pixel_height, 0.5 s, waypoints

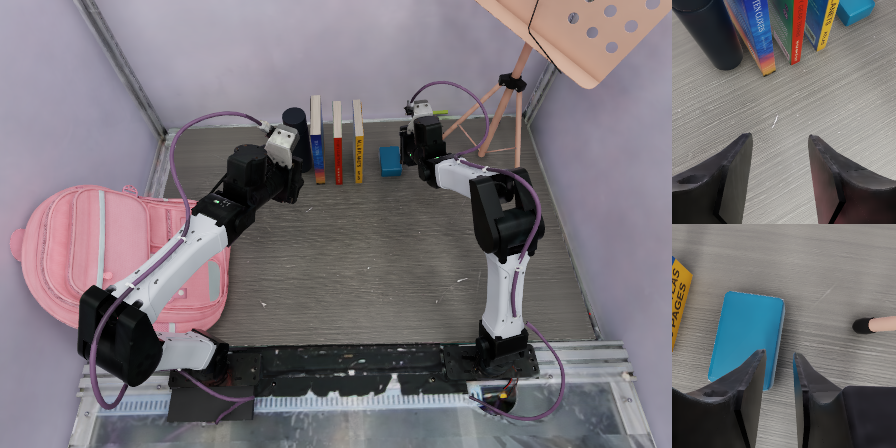R 163 870 746, -16 49 85, 98 2 18, 22. L -124 722 548, 39 44 81, 90 1 -44, 38. Camera 964, -3 86 51, 100 4 0

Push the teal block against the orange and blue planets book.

R411145072540482507478 L292177241500500500501
